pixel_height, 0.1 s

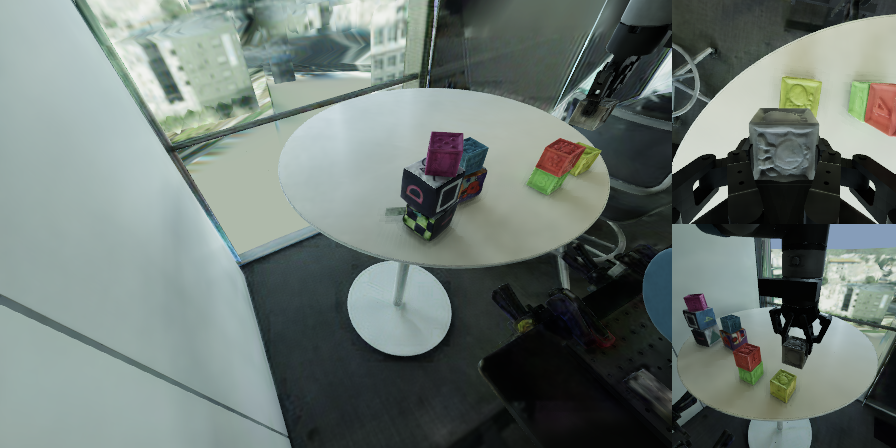R 566 312 616, 0 100 0, -82 0 -57, 46. Camera 460, -7 72 69, 100 10 0

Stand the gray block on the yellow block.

R611102170499507500460
